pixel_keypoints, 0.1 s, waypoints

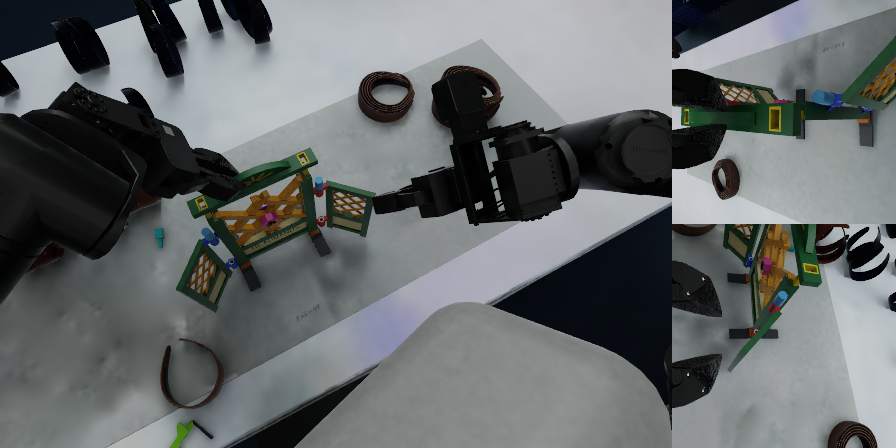R 83 -39 646, -45 4 89, 85 -30 44, 38. L -153 -66 624, 45 11 89, -46 -82 33, 12. Camera 872, 0 -38 -93

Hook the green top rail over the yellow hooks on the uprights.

R601450501536472499567456502 L341413507400433503405448510
